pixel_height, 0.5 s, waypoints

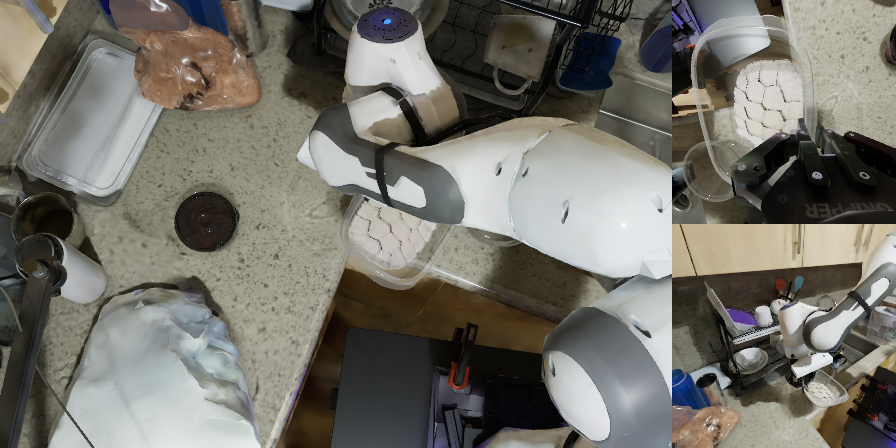R 47 1045 337, -3 97 -26, -85 11 51, 13. Camera 1211, 0 97 26, 100 0 0

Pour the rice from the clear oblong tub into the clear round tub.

R394197178504501508487
